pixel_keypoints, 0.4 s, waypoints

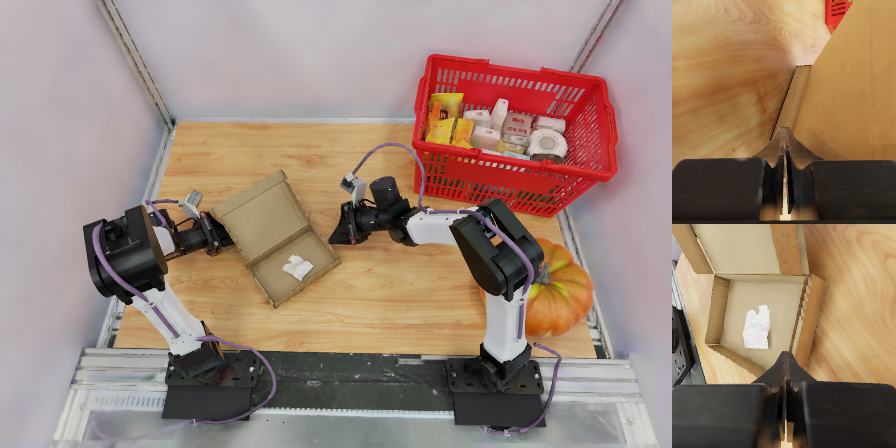R -8 35 1010, -85 9 52, 49 -22 84, 0. L -236 33 1024, 79 -32 53, 41 -37 -83, 0. Camera 952, -2 -50 -87

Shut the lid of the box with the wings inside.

R535512475495524495499518492 L354540502400511504399516504
